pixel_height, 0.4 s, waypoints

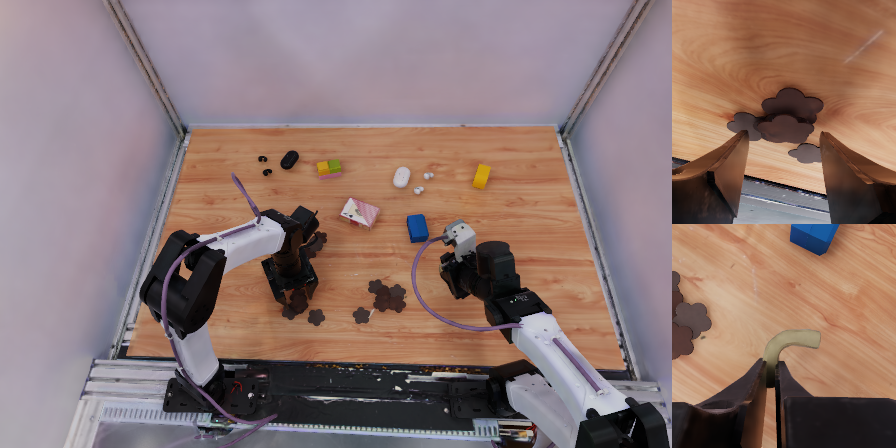R 196 880 391, -40 61 68, 86 -1 52, 9. L -144 950 368, -5 100 -6, 91 7 41, 52. Camera 973, -5 86 51, 100 5 0

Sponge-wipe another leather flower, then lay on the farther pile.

R446273092500500500491 L312295062499500500500
